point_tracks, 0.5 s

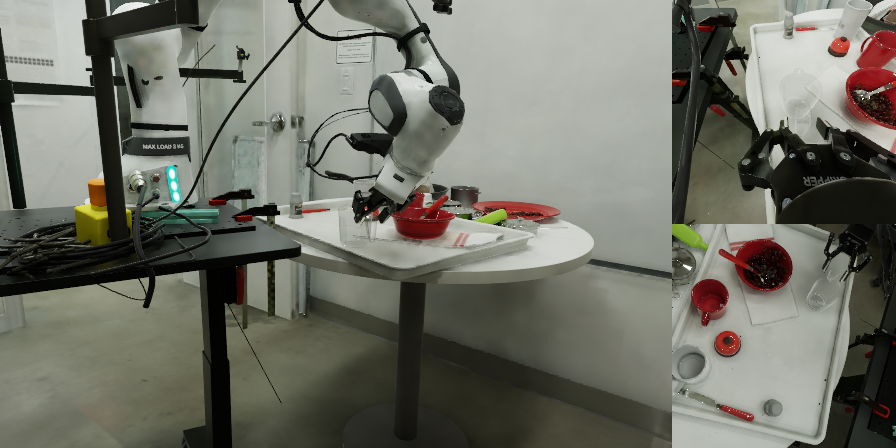R 75 -9 1045, -31 56 77, 90 -8 42, 50. Camera 295, 2 -98 -22
0: (393.1, 185.4, 0.953)
1: (356.2, 221.0, 1.030)
2: (384.8, 218.6, 1.060)

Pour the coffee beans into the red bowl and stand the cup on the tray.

0: (392.6, 182.1, 0.949)
1: (355.3, 218.2, 1.026)
2: (385.0, 215.8, 1.057)
